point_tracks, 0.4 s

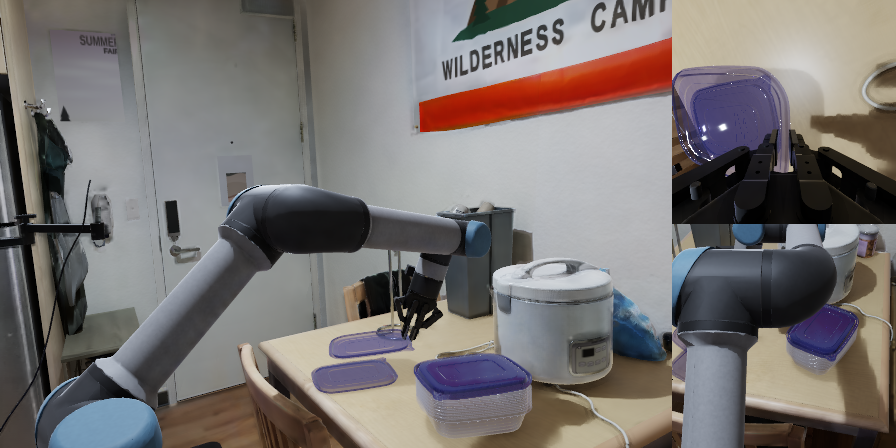R 186 276 1157, -30 95 10, 95 30 3, 11. Camera 507, -6 -99 -11
0: (424.6, 288.6, 1.145)
1: (403.4, 330.8, 1.157)
2: (415.1, 334.4, 1.158)

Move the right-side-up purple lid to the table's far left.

0: (424.2, 281.6, 1.143)
1: (405.2, 324.6, 1.155)
2: (412.6, 326.9, 1.156)
